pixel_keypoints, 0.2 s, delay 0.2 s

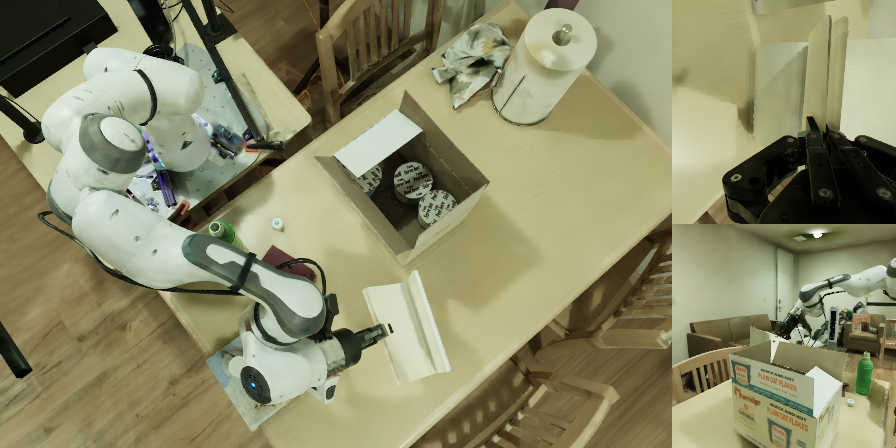R 104 221 1158, 69 -13 71, 59 -45 -67, 5. Camera 1401, 0 -28 -96

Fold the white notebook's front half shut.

R509682503546659501551655505
